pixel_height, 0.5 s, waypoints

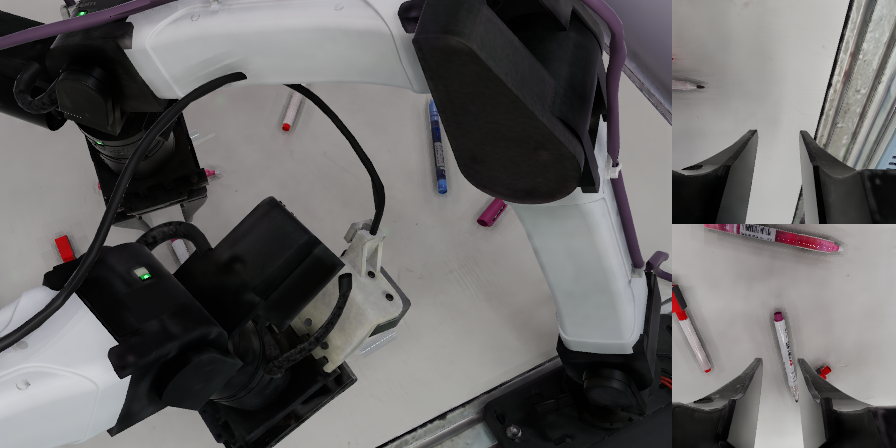R -148 622 388, -7 94 34, 95 -4 32, 28. L -57 629 207, 28 94 20, 57 1 -83, 34. Camera 703, 0 86 52, 100 0 0

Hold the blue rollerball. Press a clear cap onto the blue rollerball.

R369119080500518504501 L350336076500501499501
